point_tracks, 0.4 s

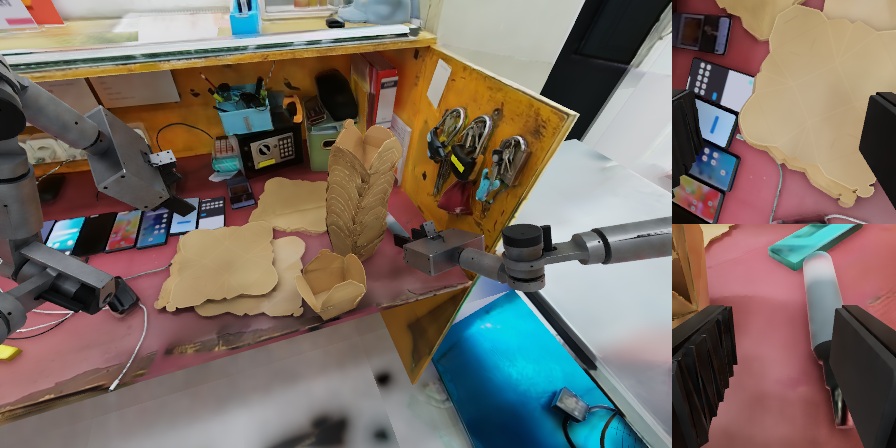R 177 33 719, -40 -17 90, 90 -26 36, 43. L -304 -60 558, 17 32 93, 53 77 -36, 72. Base. Head 0 45. Camera 610, 1 -71 -71
0: (443.2, 249.9, 0.611)
1: (396.9, 241.1, 0.708)
2: (417.8, 234.1, 0.730)
10: (124.7, 160.4, 0.447)
11: (186.0, 211.0, 0.542)
12: (170.2, 176.0, 0.575)
base: (0.000, 0.000, 0.000)
head: (0.000, 0.785)

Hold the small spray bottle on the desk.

0: (451.2, 254.4, 0.626)
1: (406.3, 242.6, 0.724)
2: (427.1, 235.1, 0.743)
10: (124.5, 160.4, 0.446)
11: (186.0, 211.0, 0.542)
12: (170.1, 176.0, 0.575)
